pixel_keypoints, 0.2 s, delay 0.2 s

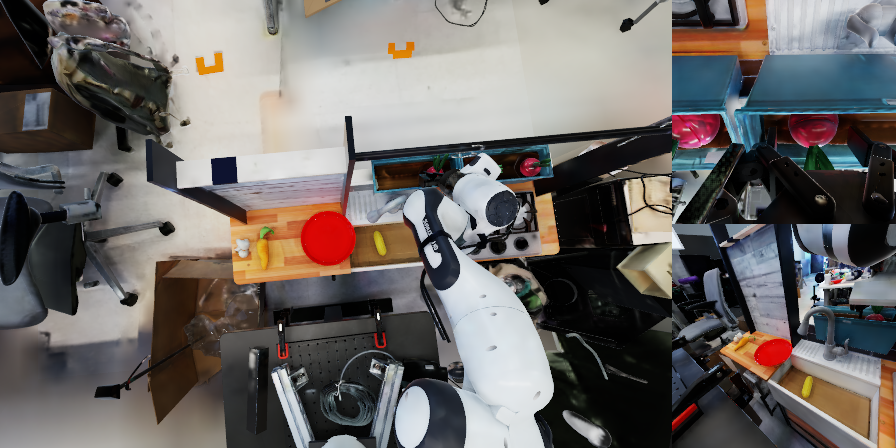R 299 -148 896, -5 -36 93, -100 9 -2, 73. Camera 1143, 0 -9 -100

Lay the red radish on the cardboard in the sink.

R616438517613421515586425515
